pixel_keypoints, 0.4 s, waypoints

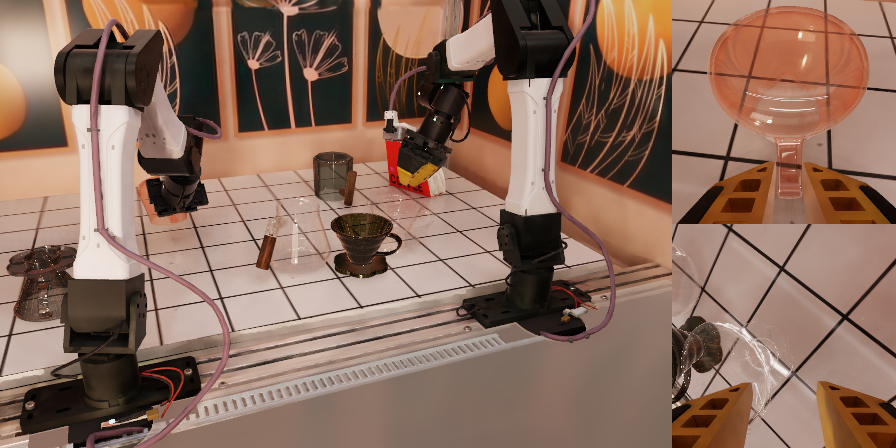R 144 -86 1116, -43 87 23, 48 1 88, 42. L -320 -31 1119, -35 30 89, 89 -18 42, 15. Camera 467, 1 -92 -39

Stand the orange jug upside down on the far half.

R607346484573430474585435481 L345448500341478497331480502
